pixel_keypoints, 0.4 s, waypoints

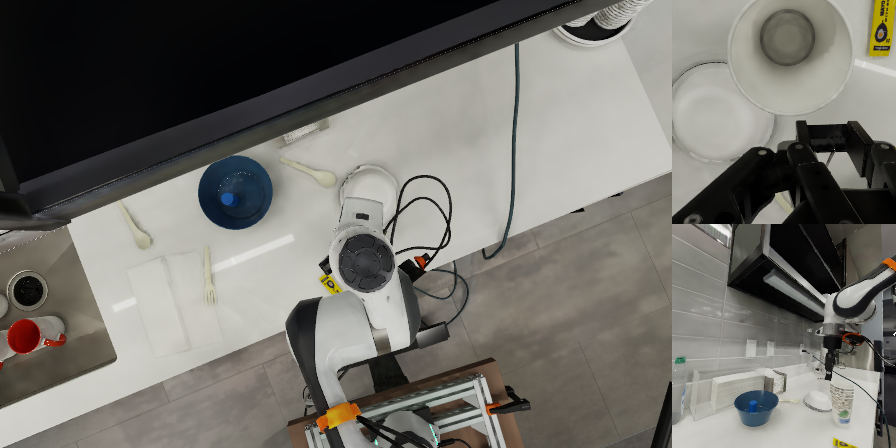R 27 43 833, -3 -2 100, -79 61 -1, 32. Camera 1013, 0 -4 -100

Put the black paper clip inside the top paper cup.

R541558481539547484531556484
